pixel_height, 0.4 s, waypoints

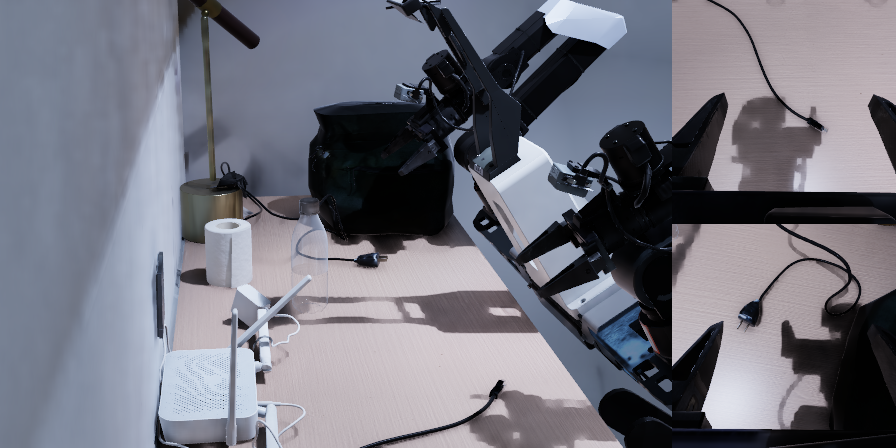R 108 457 1784, -76 63 -19, -26 -2 97, 101. L 248 440 1171, -84 54 -5, -7 -2 100, 101. Camera 632, 0 31 95, 100 0 0

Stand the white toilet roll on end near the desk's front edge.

R315184149500480493500
